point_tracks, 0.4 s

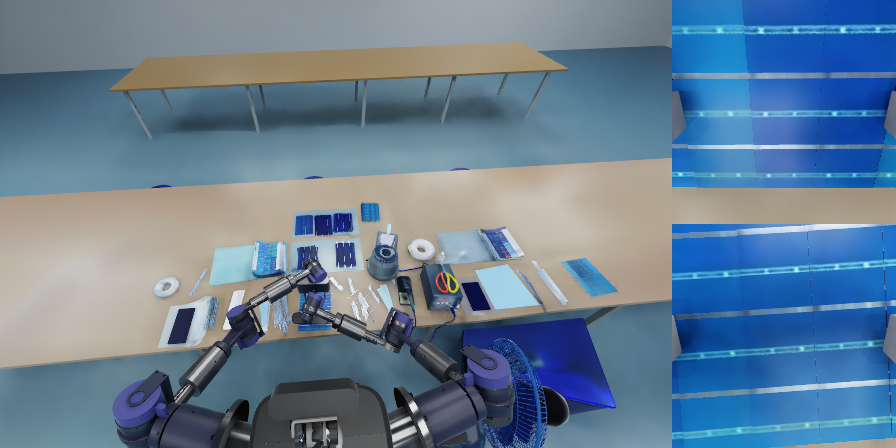R -104 466 1339, 3 35 94, 100 0 -4, 90. L -107 377 1419, 3 67 74, -100 4 0, 89. Camera 1320, -2 -67 -74
0: (311.8, 318.7, 1.226)
1: (303.5, 319.1, 1.341)
2: (325.9, 319.5, 1.337)
10: (313.4, 285.1, 1.330)
11: (304.9, 297.2, 1.419)
12: (325.9, 296.4, 1.419)

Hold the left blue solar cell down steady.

0: (311.3, 318.4, 1.225)
1: (302.9, 318.9, 1.339)
2: (325.2, 319.2, 1.336)
10: (313.4, 285.0, 1.331)
11: (304.8, 297.1, 1.420)
12: (325.9, 296.3, 1.420)
